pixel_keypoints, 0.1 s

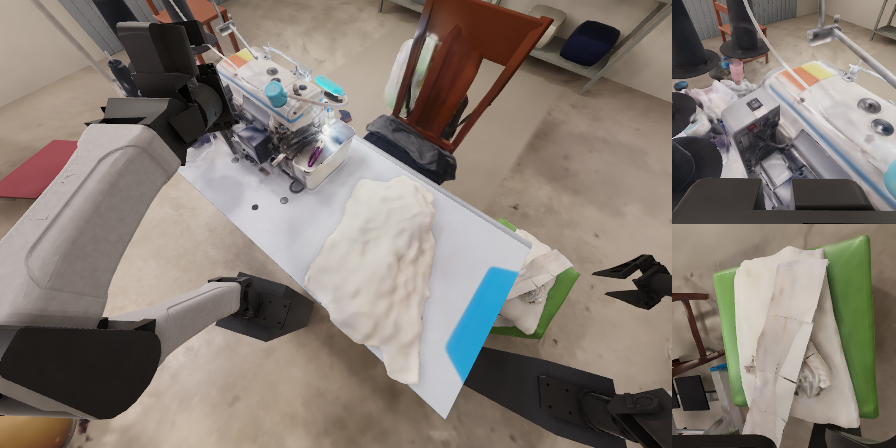R 852 192 669, -4 2 100, 55 83 1, 74. L -244 -235 464, -21 -62 76, 97 -21 9, 0. Camera 586, 0 -40 -92

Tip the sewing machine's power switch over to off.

R826608500 L367327533383307520374311519
